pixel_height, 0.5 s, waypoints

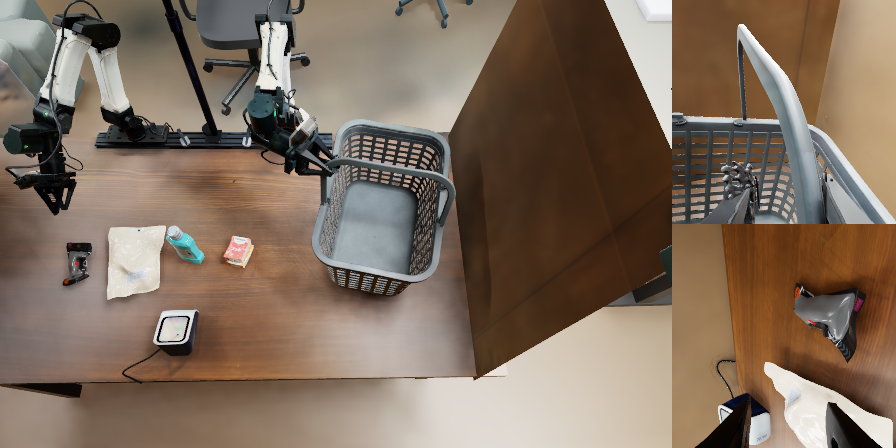R -736 1031 571, 2 62 -78, -1 78 62, 37. L 0 800 548, 87 3 -49, -48 -20 -86, 33. Camera 1192, 1 89 45, 100 -1 0

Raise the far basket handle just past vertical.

R059207162500500500501 L331166392497500500529
